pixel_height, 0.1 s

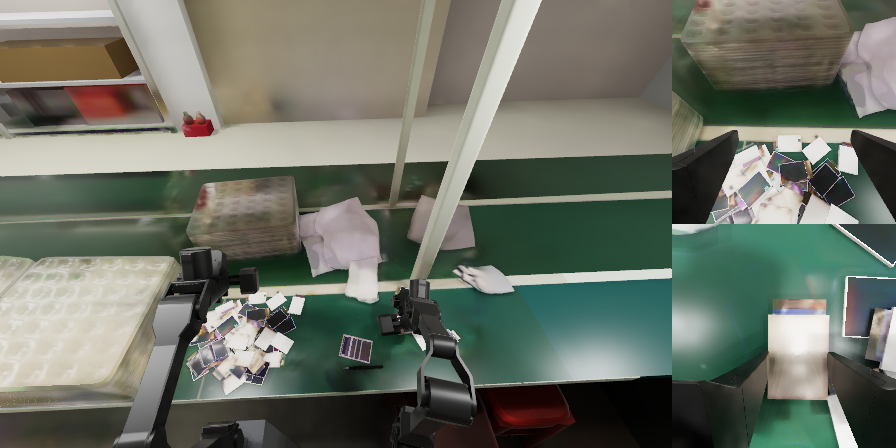R 208 867 379, -4 95 31, 99 0 14, 39. L -301 602 403, -7 65 76, 100 2 7, 86. Camera 881, -1 71 70, 100 2 0

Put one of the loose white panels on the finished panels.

R403324024499500500494 L229275280
